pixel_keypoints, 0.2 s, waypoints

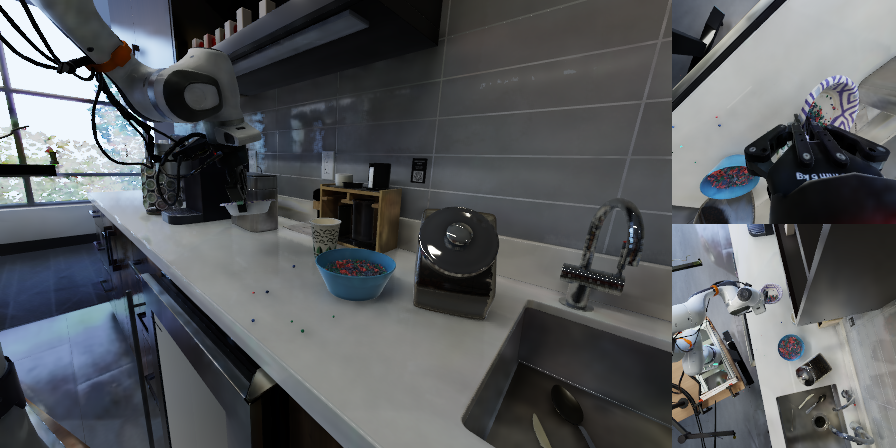R -242 -46 712, 4 87 49, -13 -48 87, 12. Camera 433, 3 -97 -23

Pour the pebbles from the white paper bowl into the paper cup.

R410399480420471482421466469
